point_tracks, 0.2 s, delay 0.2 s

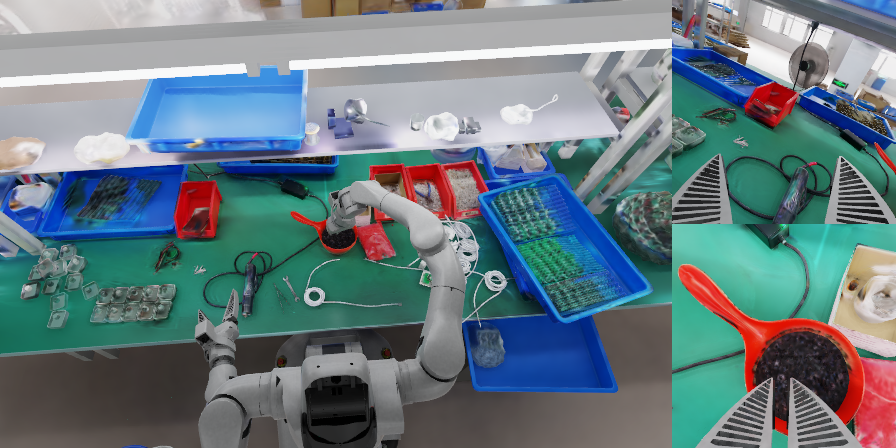R -8 32 1498, -17 31 93, 92 -28 26, 14. L -386 258 1242, -29 -55 79, 86 -52 -4, 119. Camera 1407, -2 -55 -84
0: (339.5, 222.4, 1.386)
1: (330.0, 233.2, 1.493)
2: (338.0, 230.8, 1.502)
10: (219.8, 330.9, 1.148)
11: (235.9, 291.9, 1.239)
12: (200.1, 313.5, 1.245)

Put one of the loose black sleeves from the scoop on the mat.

0: (344.6, 222.7, 1.415)
1: (334.8, 233.1, 1.523)
2: (342.8, 230.7, 1.532)
10: (219.8, 330.9, 1.148)
11: (236.0, 291.9, 1.239)
12: (200.1, 313.4, 1.245)
